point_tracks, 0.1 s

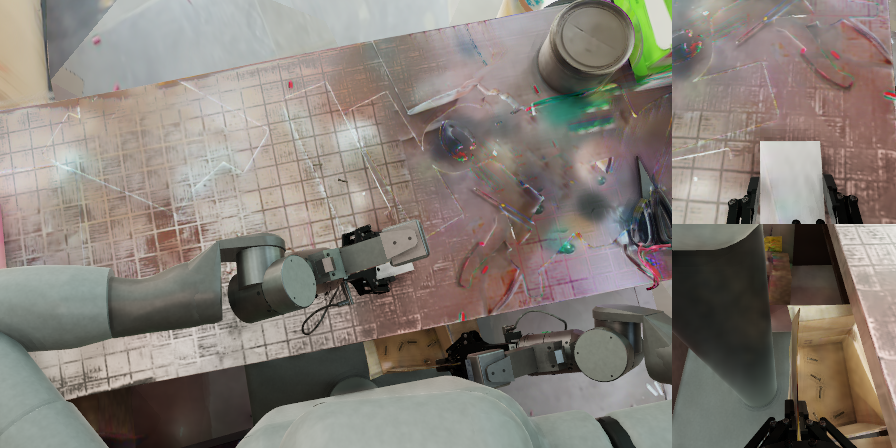R 165 219 992, -74 23 64, -15 -97 18, 2. L 65 50 934, 54 -5 84, 29 95 -12, 59. Camera 961, 0 -17 -98
0: (512.8, 357.5, 0.915)
1: (443.6, 371.9, 0.990)
2: (441.1, 357.5, 0.994)
10: (335.8, 267.2, 0.833)
11: (388.0, 284.1, 0.929)
12: (372.2, 232.5, 0.939)

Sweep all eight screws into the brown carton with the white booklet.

0: (512.8, 357.5, 0.915)
1: (443.6, 371.2, 0.990)
2: (441.3, 358.2, 0.993)
10: (328.2, 253.8, 0.836)
11: (376.6, 256.6, 0.935)
12: (368.3, 232.3, 0.940)
